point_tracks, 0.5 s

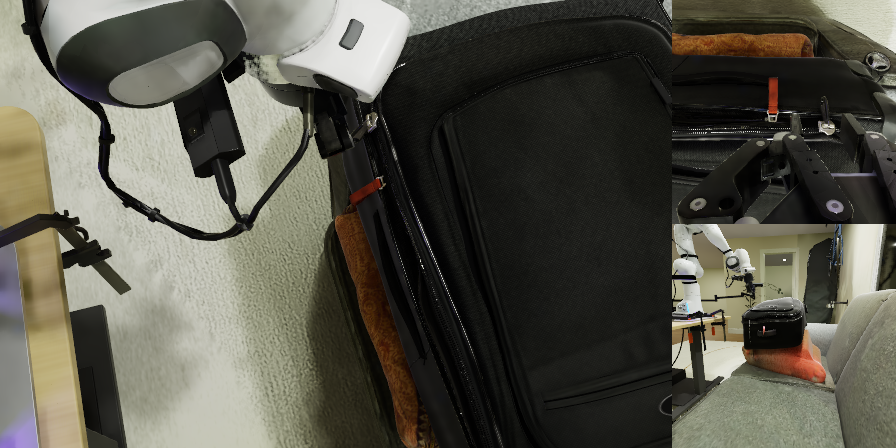R -4 -96 697, 17 26 95, -30 -91 30, 35. Camera 1049, 0 -37 -93
0: (303.7, 61.4, 0.583)
1: (340.0, 147.2, 0.689)
2: (322.6, 96.3, 0.705)

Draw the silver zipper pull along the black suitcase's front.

0: (312.0, 57.7, 0.599)
1: (346.1, 140.6, 0.705)
2: (329.9, 90.2, 0.721)
